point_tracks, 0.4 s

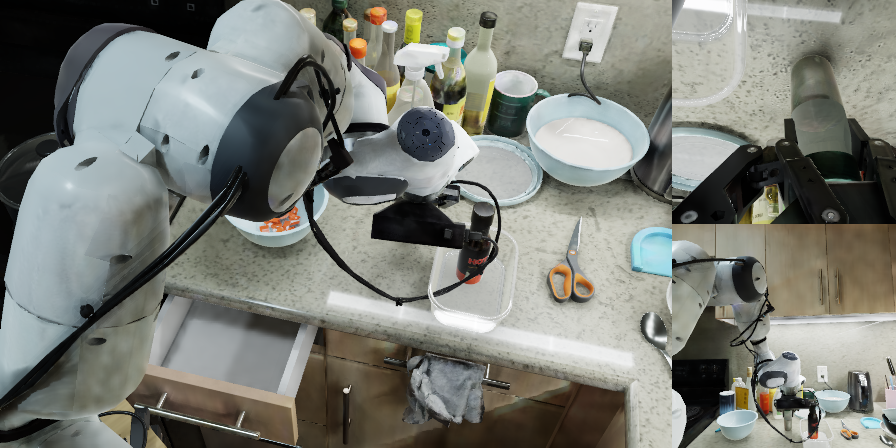R 132 -36 1154, 7 22 97, -99 -11 10, 40. Camera 899, 0 -68 -74
0: (417.1, 183.1, 1.038)
1: (431.9, 204.9, 1.151)
2: (396.3, 201.1, 1.157)

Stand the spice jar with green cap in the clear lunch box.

0: (413.6, 168.8, 0.973)
1: (416.4, 192.4, 1.089)
2: (403.9, 191.1, 1.091)
